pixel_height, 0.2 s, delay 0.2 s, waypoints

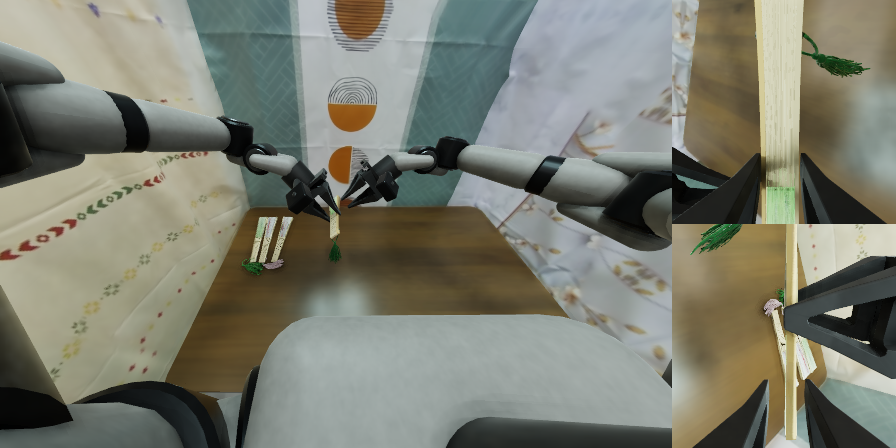R 31 294 368, -77 60 -22, -64 -72 26, 23. L -8 299 322, 64 72 -25, -76 60 -22, 25. Base. Camera 533, 0 72 70, 100 0 0

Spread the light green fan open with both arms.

R345199233501500499501 L332214235500501501475 B500500500
